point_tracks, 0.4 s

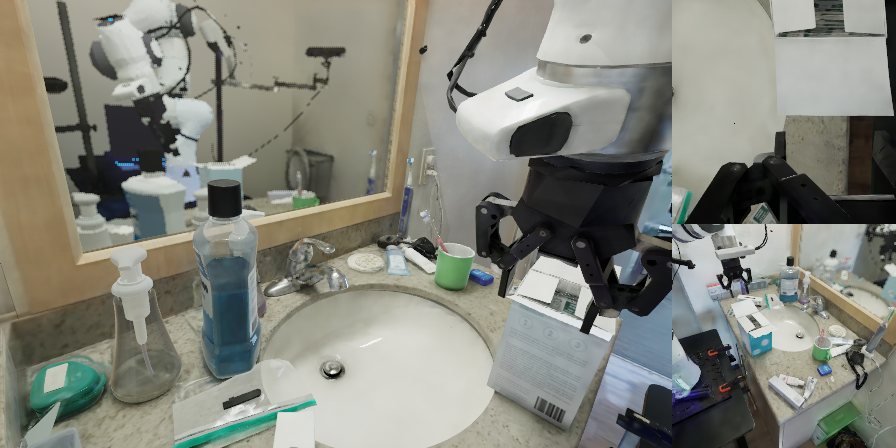R 199 76 312, 14 82 56, 71 31 -63, 66. Camera 366, 6 -94 -34
0: (578.8, 194.9, 0.244)
1: (498.1, 284.4, 0.339)
2: (599.1, 326.4, 0.285)

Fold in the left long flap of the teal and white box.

0: (566.1, 250.3, 0.258)
1: (495.0, 325.5, 0.349)
2: (592.6, 370.9, 0.294)
